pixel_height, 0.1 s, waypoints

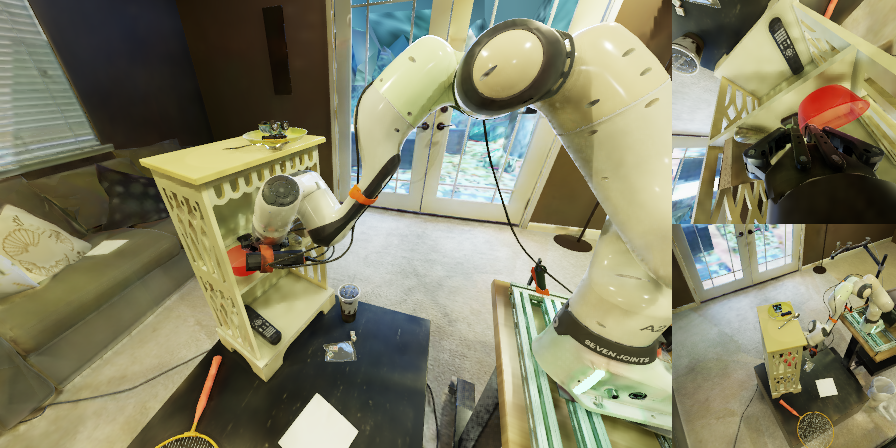R -238 455 599, -37 79 49, -91 -22 -34, 6. Camera 902, -2 52 86, 100 4 0

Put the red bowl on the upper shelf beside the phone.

R262255440503497502494
